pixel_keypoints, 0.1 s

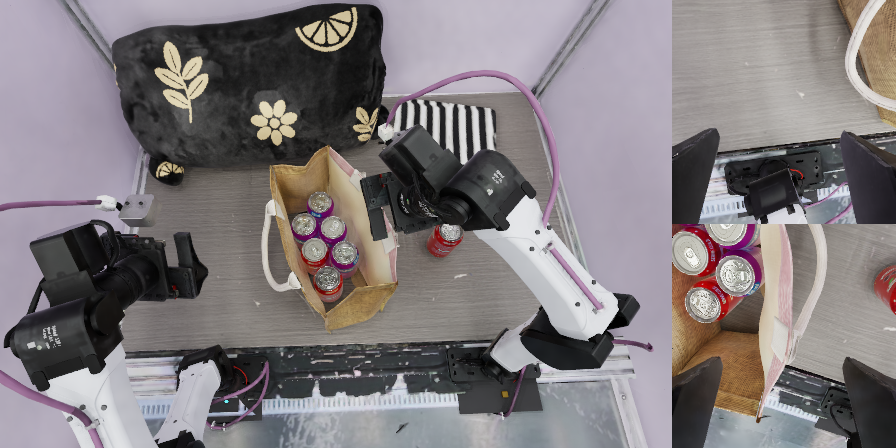R 109 -4 661, -23 0 97, 95 -24 22, 84. L -269 76 632, 14 -30 94, 99 0 -14, 86. Camera 910, -2 -37 -93

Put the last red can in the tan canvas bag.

R629488574573516565623489560 L297620500373568499314566500
